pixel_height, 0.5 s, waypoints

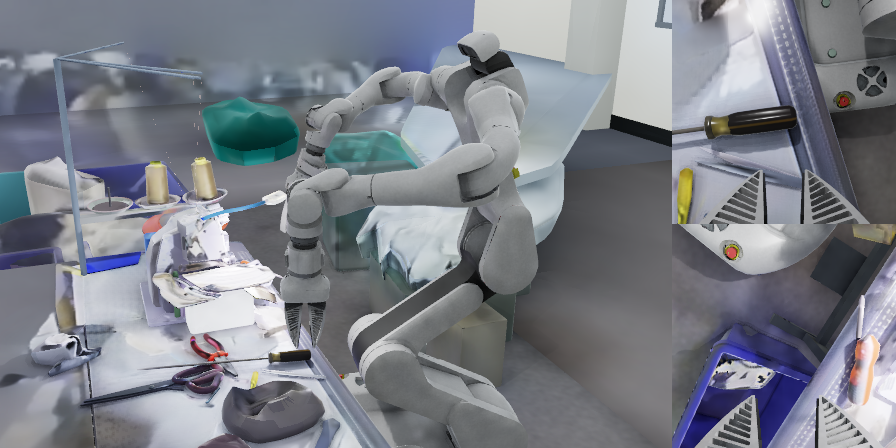R -135 752 2040, -31 95 2, -61 -18 -77, 46. L -67 790 1417, -1 100 9, 100 1 8, 29. Base. Camera 871, 0 34 94, 100 0 0

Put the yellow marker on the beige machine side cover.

R290226119500500500501 L305341081500500500499 B522513493
